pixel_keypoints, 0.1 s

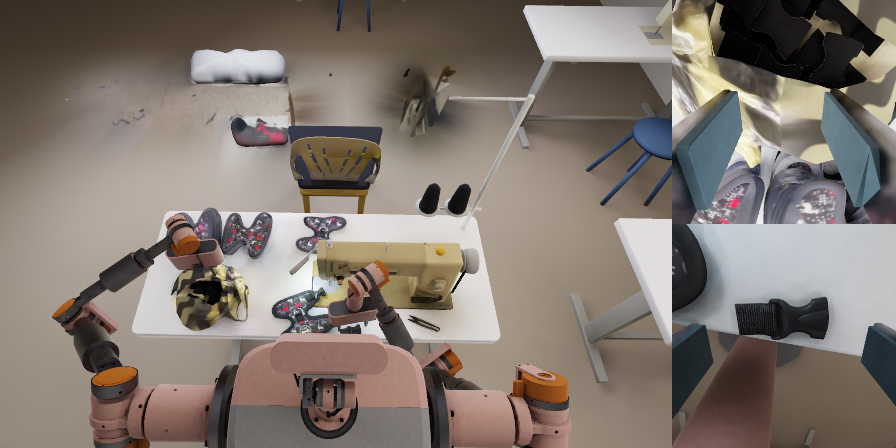R 50 315 1244, 0 54 84, 98 -15 10, 77. L -413 154 1270, 0 53 84, -99 13 -8, 40. Camera 1276, 1 -54 -84

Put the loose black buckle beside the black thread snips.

R517630498499655497532646499 L348559502352586503368584501
